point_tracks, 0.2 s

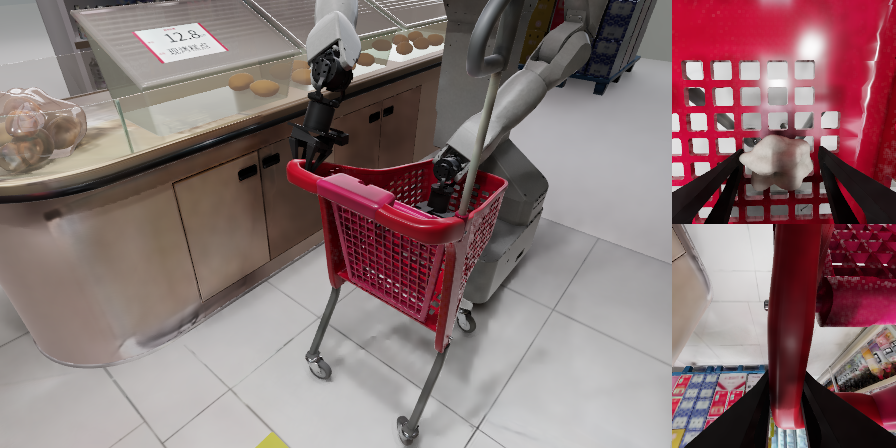R -70 -115 894, -29 93 21, 77 36 -52, 25. L 267 39 1202, -17 89 42, -75 -39 53, 74. Base. Camera 1116, 0 -83 -56
0: (319.4, 115.8, 0.869)
1: (296.0, 167.7, 0.906)
2: (311.3, 173.8, 0.883)
10: (439.4, 199.5, 1.152)
11: (414.3, 230.9, 1.227)
12: (442.3, 244.2, 1.177)
base: (0.000, 0.000, 0.000)

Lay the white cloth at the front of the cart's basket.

0: (319.4, 115.8, 0.869)
1: (296.7, 168.0, 0.905)
2: (310.6, 173.6, 0.884)
10: (440.2, 200.2, 1.151)
11: (416.7, 232.4, 1.223)
12: (441.3, 244.1, 1.179)
base: (0.000, 0.000, -0.001)
